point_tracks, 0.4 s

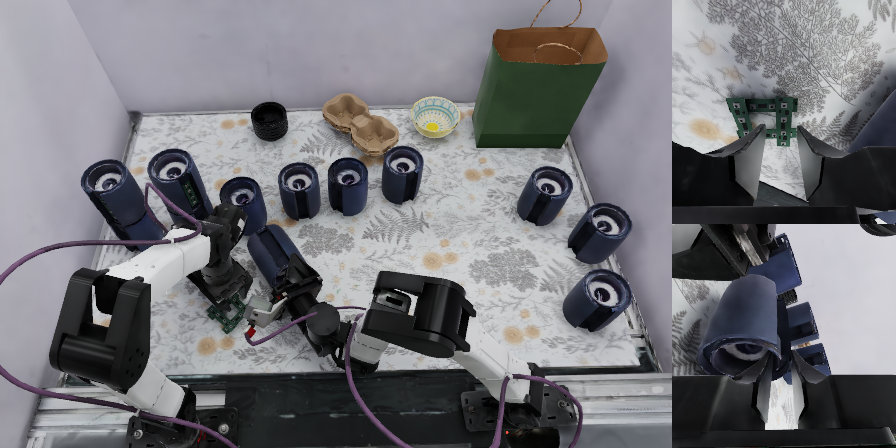R -91 78 987, -57 -70 43, 31 -67 -68, 18. L -211 153 1005, -13 42 90, 69 -61 39, 35. Camera 952, -3 -54 -84
0: (323.9, 308.9, 0.935)
1: (288.4, 268.4, 1.000)
2: (293.1, 256.8, 0.974)
10: (229.1, 280.0, 0.897)
11: (243.2, 289.8, 1.015)
12: (222.5, 307.6, 0.994)

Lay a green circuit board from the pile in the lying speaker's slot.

0: (323.9, 308.9, 0.935)
1: (289.5, 265.7, 0.994)
2: (292.0, 259.6, 0.980)
10: (229.7, 279.3, 0.902)
11: (244.1, 288.7, 1.021)
12: (223.2, 306.4, 1.000)
